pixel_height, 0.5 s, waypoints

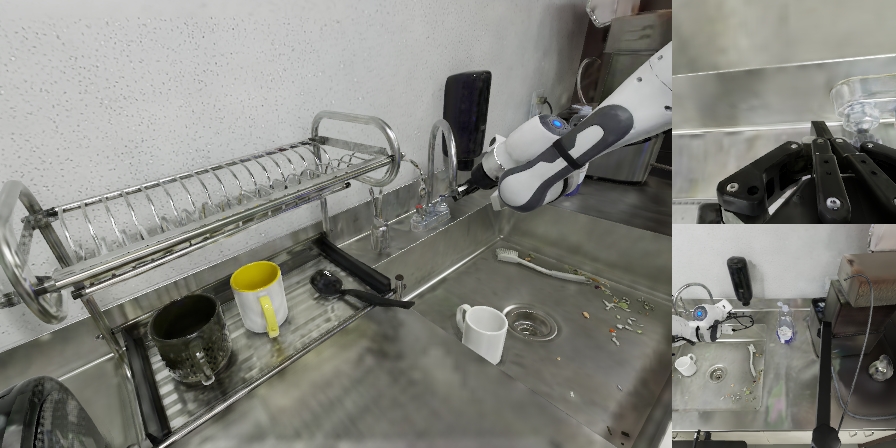R 322 420 909, -34 71 62, -88 0 -47, 0. Camera 474, -5 46 89, 99 10 0

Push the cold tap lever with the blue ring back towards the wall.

R454196054499499498501
